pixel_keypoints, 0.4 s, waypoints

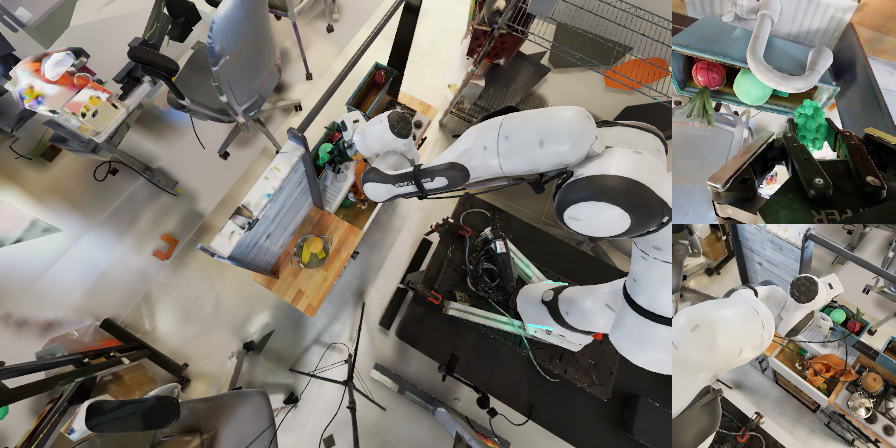R -26 -222 875, -51 1 86, -28 94 -18, 37. Camera 1152, 0 -27 -96

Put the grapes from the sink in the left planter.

R496389558483405554481411560
